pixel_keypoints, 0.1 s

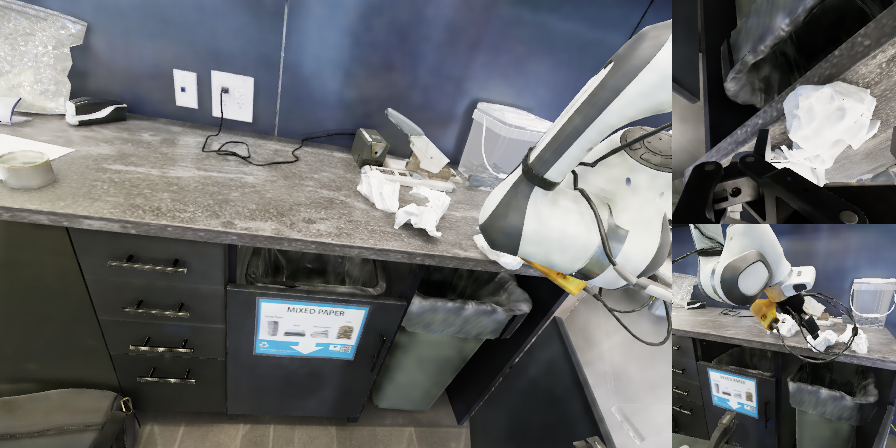R 382 48 644, 12 38 92, -70 -62 35, 88. Camera 391, 18 -83 -53

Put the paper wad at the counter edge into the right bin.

R708501505707561501659504508
